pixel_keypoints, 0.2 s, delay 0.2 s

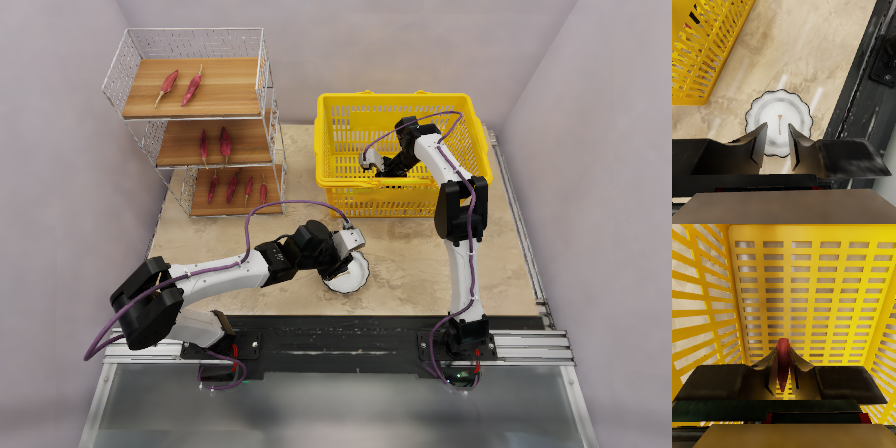R 155 -112 1094, -51 42 75, -3 -88 48, 18. L 18 100 922, 72 2 69, 41 80 -44, 32. Camera 957, 1 -48 -88

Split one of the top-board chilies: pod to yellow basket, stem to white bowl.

R575420516552458518551448514 L457542443499546451488519454
